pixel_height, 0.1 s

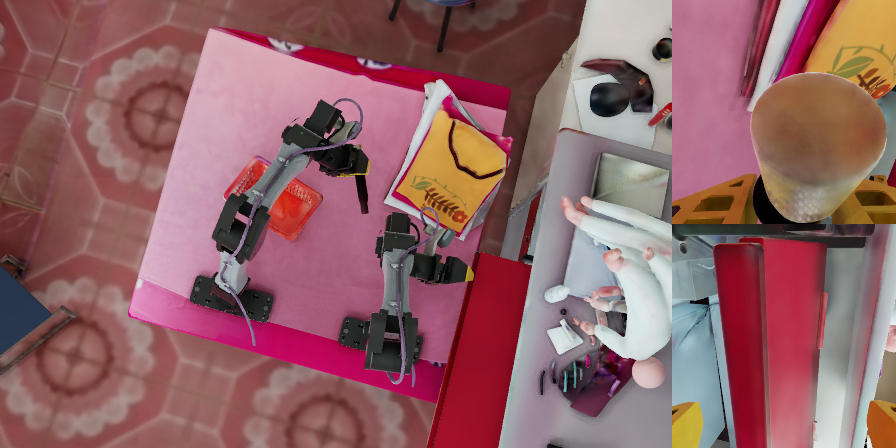R 285 1797 214, 94 29 -19, 28 -96 -7, 70. L 57 1820 467, 70 69 -19, 69 -72 -6, 27. Camera 1957, 0 98 18, 100 0 0

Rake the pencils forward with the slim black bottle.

R460275170518513507501 L365185148481501503493
